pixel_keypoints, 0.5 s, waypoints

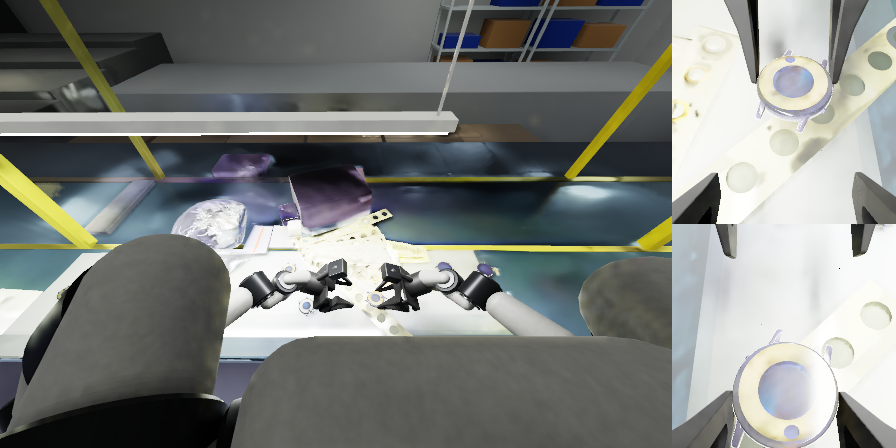R 122 204 651, -74 47 48, 1 -71 70, 47. L 35 191 645, 85 36 38, 1 72 -69, 61. Base. Camera 685, -1 -70 -72

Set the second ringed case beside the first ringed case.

R582586498544624504542594495 L480588501519629495518584504 B500500500
